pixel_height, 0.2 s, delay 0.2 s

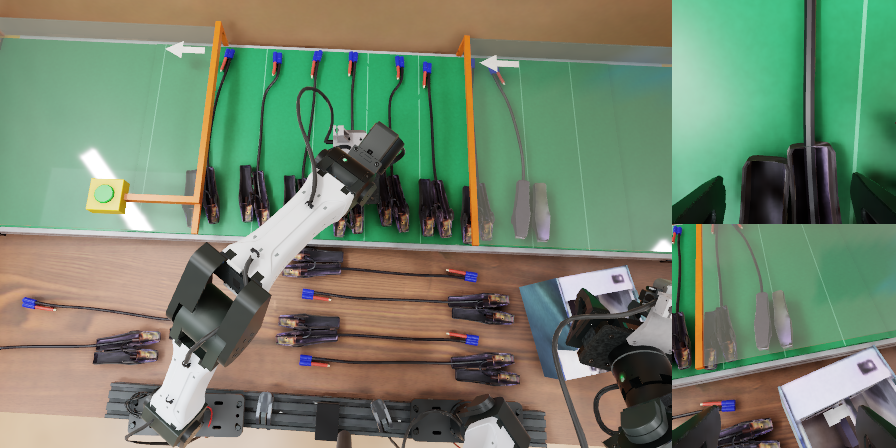R 374 577 39, 18 64 74, 97 0 -24, 67. L 37 794 280, 0 95 32, 100 -1 1, 62. Camera 858, 2 97 25, 100 -2 0

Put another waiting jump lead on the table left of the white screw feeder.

R609304281500500500499 L348187058499500501501
